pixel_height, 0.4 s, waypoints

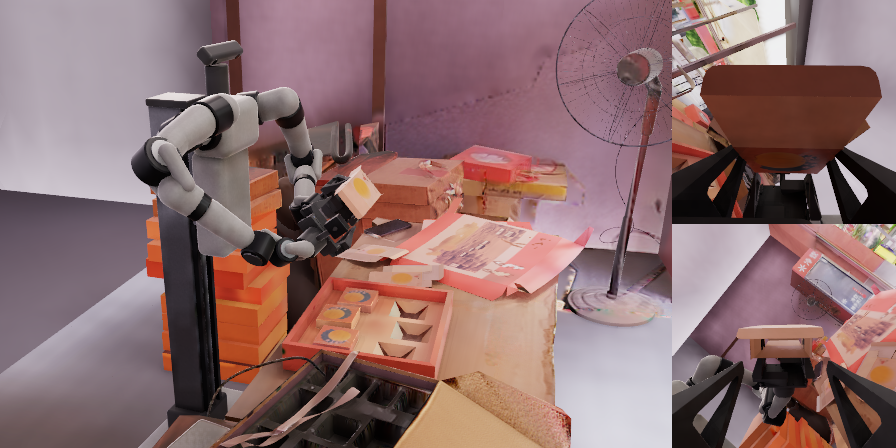R 9 569 1626, 58 -34 74, 62 77 -13, 89. L 53 546 1722, 51 -53 -68, -62 -77 15, 80. Camera 824, 0 34 94, 100 0 0

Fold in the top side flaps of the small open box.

R342210265499502500500 L357193278500500500497
